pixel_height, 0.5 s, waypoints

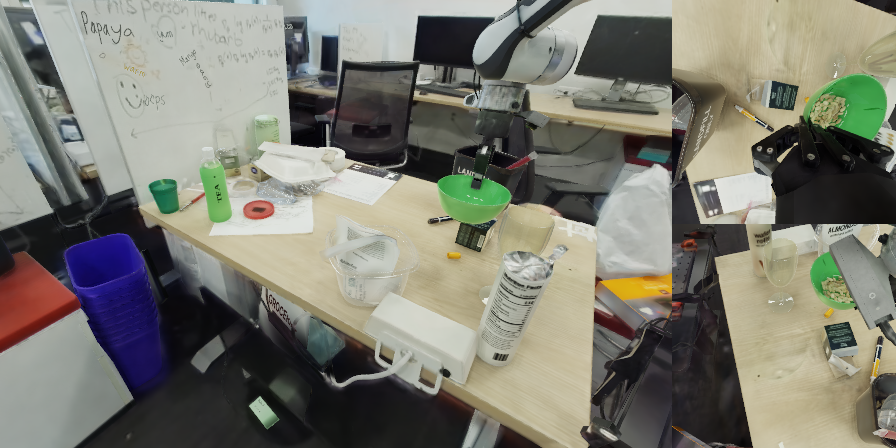R 348 335 722, -10 97 -21, -48 -23 -85, 5. Camera 505, 1 53 85, 100 -2 0

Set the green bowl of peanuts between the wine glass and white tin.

R455211110501475502495
